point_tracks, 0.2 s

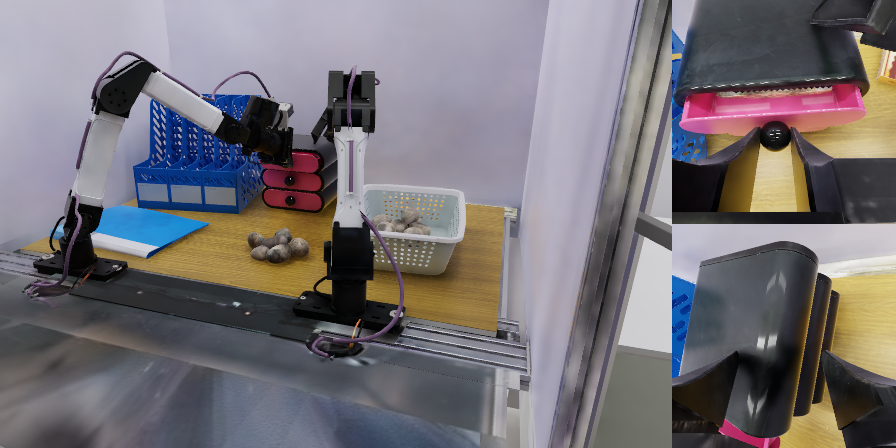R -15 -221 1433, -19 11 98, 85 52 10, 84. L -138 -174 1366, 36 -2 93, 92 15 -35, 30. Camera 493, 0 -93 -36
0: (338.9, 135.5, 1.316)
1: (315.4, 137.6, 1.428)
2: (346.3, 157.0, 1.438)
10: (264.1, 156.1, 1.254)
11: (293.8, 161.7, 1.357)
12: (277.5, 159.7, 1.375)

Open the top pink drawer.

0: (339.5, 144.6, 1.317)
1: (316.3, 148.2, 1.429)
2: (347.3, 167.2, 1.437)
10: (260.9, 157.1, 1.243)
11: (286.0, 162.5, 1.352)
12: (279.5, 161.7, 1.359)
